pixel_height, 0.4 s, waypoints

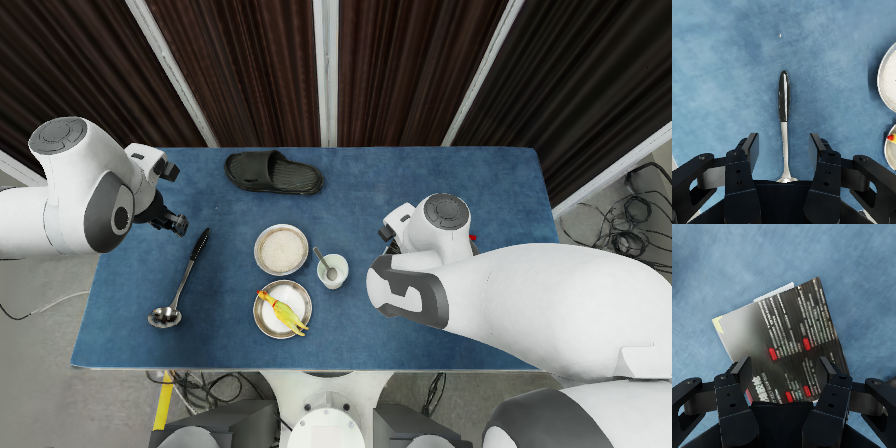R 167 840 224, 0 100 0, 80 0 59, 58. L -353 714 278, 0 100 0, 95 0 -31, 45. Camera 893, 0 93 37, 100 0 0

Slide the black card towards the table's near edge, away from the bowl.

R407267048500500500474 L169227179500500500501
